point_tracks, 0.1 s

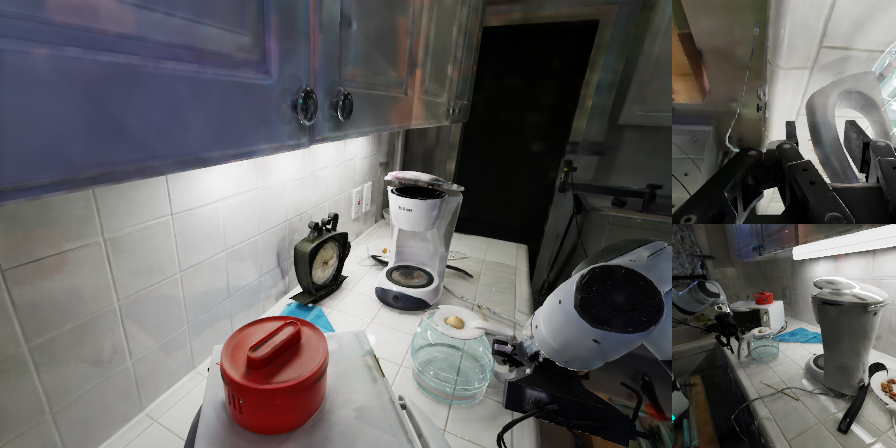R 341 262 602, 19 56 81, -94 -14 32, 36. Camera 523, 3 -94 -34
0: (545.5, 352.5, 0.505)
1: (542.3, 373.4, 0.593)
2: (507.6, 364.5, 0.611)

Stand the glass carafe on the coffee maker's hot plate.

0: (538.7, 357.9, 0.525)
1: (536.9, 377.2, 0.613)
2: (503.6, 368.2, 0.631)
